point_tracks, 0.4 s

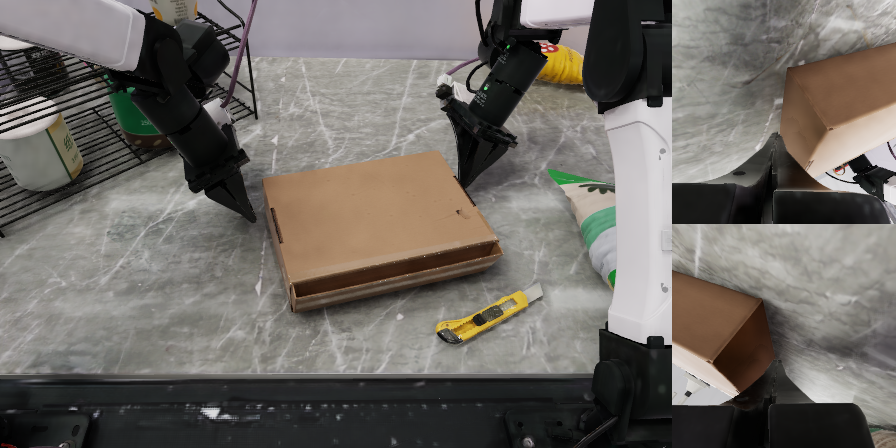R 187 -69 699, -44 76 48, 85 17 50, 0. L -117 -18 628, 40 60 69, 87 -49 -7, 0. Camera 495, 3 -68 -73
0: (512.4, 106.1, 0.640)
1: (457.3, 175.8, 0.694)
2: (467.0, 178.8, 0.704)
10: (193.7, 145.3, 0.545)
11: (254.6, 206.5, 0.627)
12: (241.7, 213.8, 0.629)

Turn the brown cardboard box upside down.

0: (490.4, 103.6, 0.630)
1: (437.5, 175.8, 0.681)
2: (447.9, 179.0, 0.691)
10: (217.8, 141.9, 0.556)
11: (276.6, 204.3, 0.634)
12: (263.9, 211.8, 0.635)
